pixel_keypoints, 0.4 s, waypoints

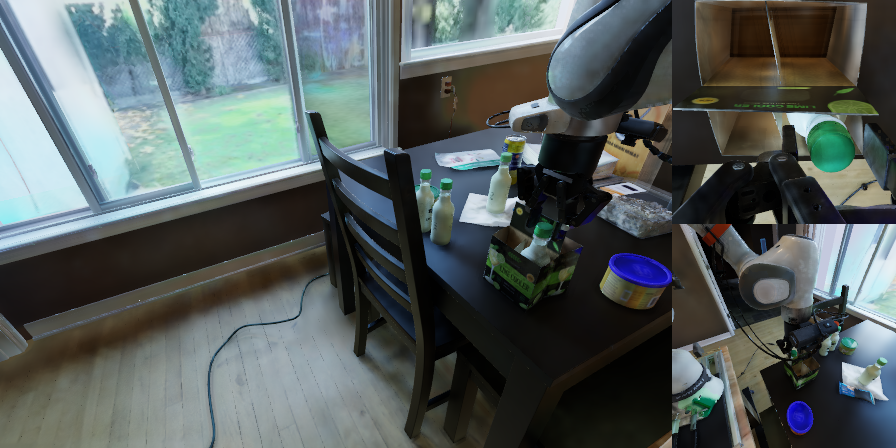R 354 6 551, 8 84 54, 39 47 -79, 44. Camera 494, -8 -84 -54

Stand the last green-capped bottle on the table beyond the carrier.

R728408504692495499722521506
